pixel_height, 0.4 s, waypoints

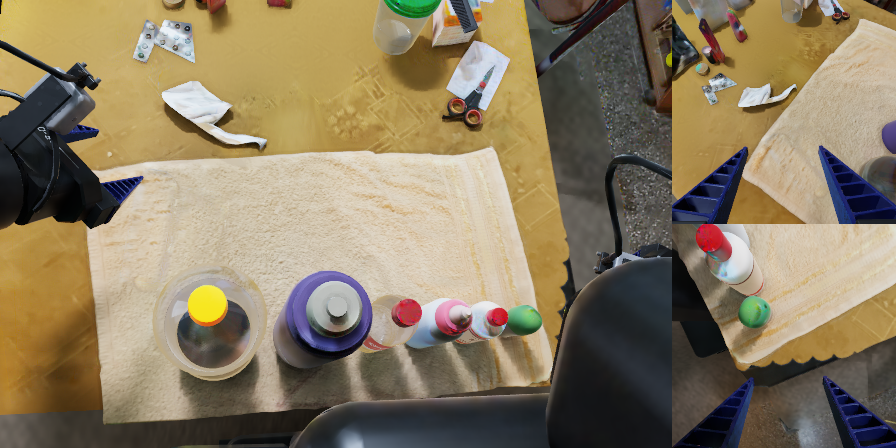R 479 722 116, -27 96 9, 29 0 96, 72. L -143 638 250, 51 70 50, 70 -1 -71, 73. Camera 860, 16 95 27, 99 -16 0

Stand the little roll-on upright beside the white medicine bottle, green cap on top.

done
